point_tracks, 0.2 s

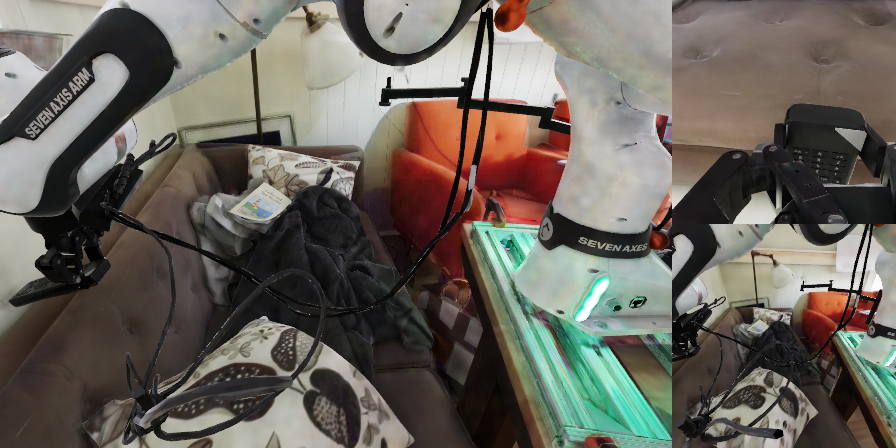R -430 82 572, -14 76 64, 12 65 -75, 54. Camera 694, 1 -86 -51
0: (61.6, 217.9, 0.496)
1: (97.8, 255.7, 0.600)
2: (79.0, 288.1, 0.544)

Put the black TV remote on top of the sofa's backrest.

0: (61.3, 219.2, 0.494)
1: (92.8, 265.2, 0.583)
2: (84.2, 280.2, 0.557)
